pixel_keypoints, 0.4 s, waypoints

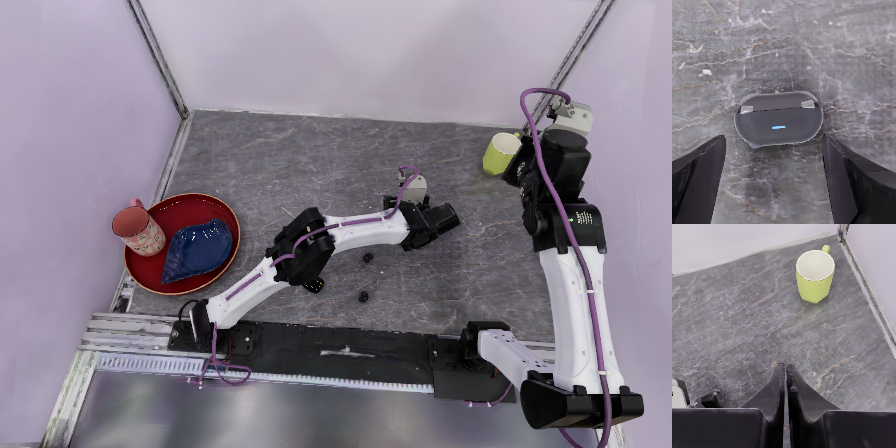R 354 -127 726, 27 -62 74, 94 32 -7, 0. L 167 -21 1019, -10 -44 89, 100 -4 9, 64. Camera 919, 1 -50 -87

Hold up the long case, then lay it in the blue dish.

R688454500677400500687405500 L577522496579479489546487489
